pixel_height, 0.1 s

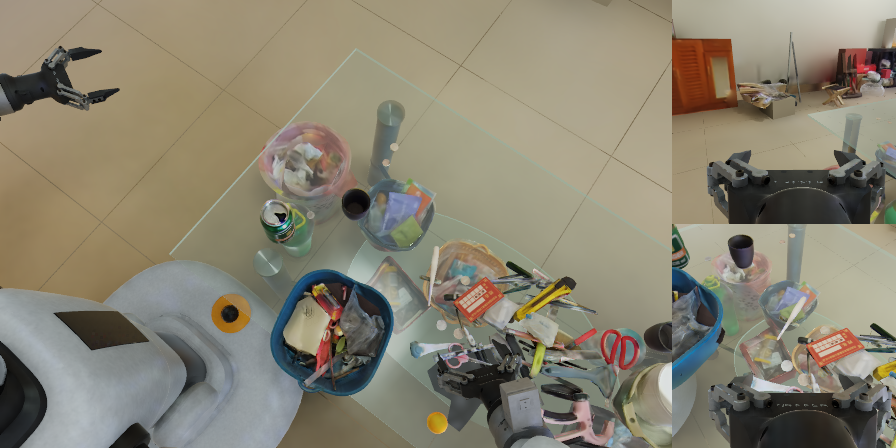R 239 902 29, -12 81 57, 97 -3 24, 102. L -463 836 577, 85 27 46, 48 0 -88, 102. Camera 1001, 0 96 28, 100 0 0

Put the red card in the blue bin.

R473330081483484496500
